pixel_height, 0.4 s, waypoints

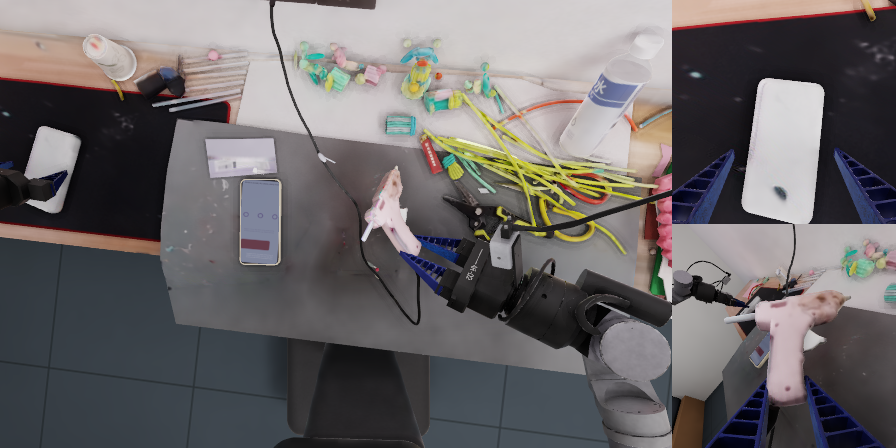R 89 583 -33, -86 27 43, 50 59 63, 35. L -586 665 104, 4 87 48, 99 5 -16, 100. Camera 699, -5 100 0, 100 5 0

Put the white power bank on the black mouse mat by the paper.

R411246117500500500465 L043169017500500501501
